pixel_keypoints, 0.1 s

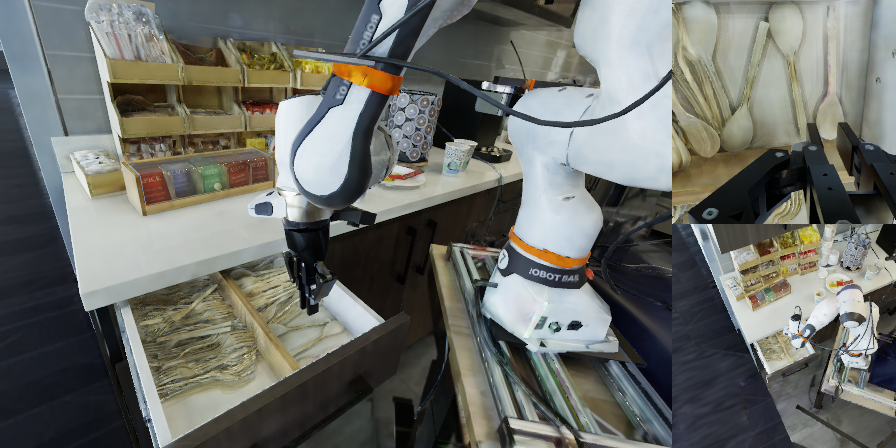R -48 143 577, 0 94 34, 61 27 -75, 19. Camera 361, 9 -89 -46

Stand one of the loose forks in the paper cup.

R455513470452599479461616475
